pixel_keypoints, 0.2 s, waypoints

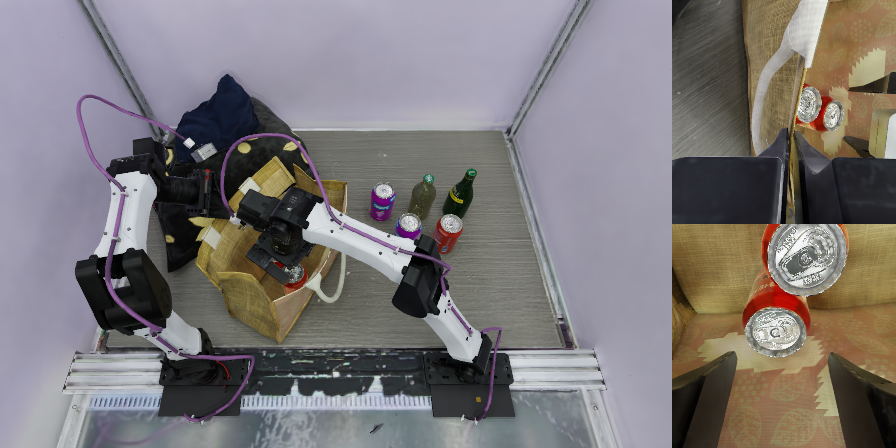R -96 93 896, -20 37 91, 55 -72 42, 78. L -242 -26 901, 75 7 66, 66 4 -75, 4. Camera 971, 0 -51 -86

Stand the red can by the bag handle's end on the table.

R460547534441596528468545531 L342476500396483503394483497
